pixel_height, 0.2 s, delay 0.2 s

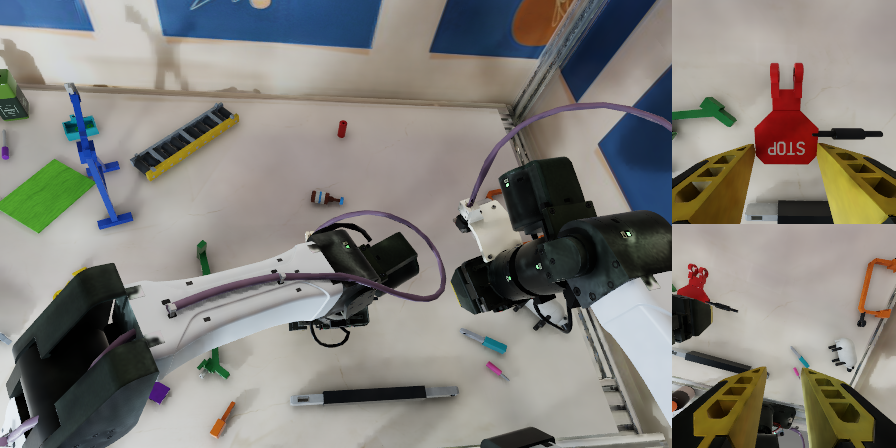R 258 521 251, -2 95 30, 92 -10 38, 33. L 61 652 255, -1 97 25, 99 -2 13, 59. Camera 699, 10 84 54, 99 -12 0

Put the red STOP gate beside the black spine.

R506254227516527515501 L344333049507500501488
